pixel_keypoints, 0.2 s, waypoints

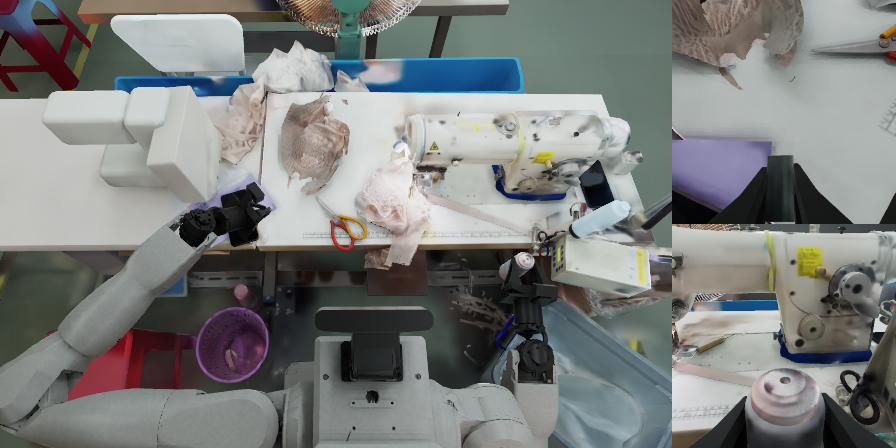R 435 92 931, 10 -91 40, 99 8 -6, 42. L -189 -33 1054, 56 -20 80, 62 74 -26, 16. Camera 1002, -1 -42 -91

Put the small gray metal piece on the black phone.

R691636500675557500696560500 L368504500406494504402485500
